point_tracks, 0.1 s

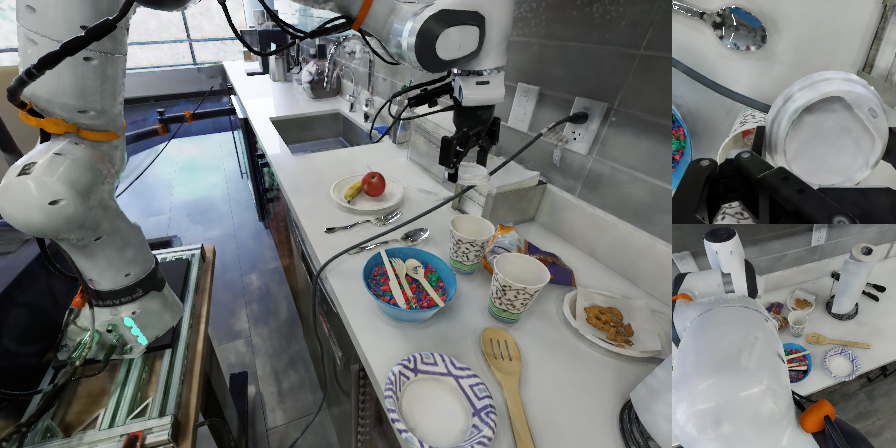R 278 -107 701, 14 79 60, 83 -42 36, 85. Camera 506, -3 -83 -56
0: (473.0, 118.6, 0.629)
1: (449.3, 183.1, 0.682)
2: (483.2, 165.1, 0.720)

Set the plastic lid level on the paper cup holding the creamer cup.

0: (475.1, 118.1, 0.594)
1: (451.7, 183.8, 0.655)
2: (487.0, 167.6, 0.679)
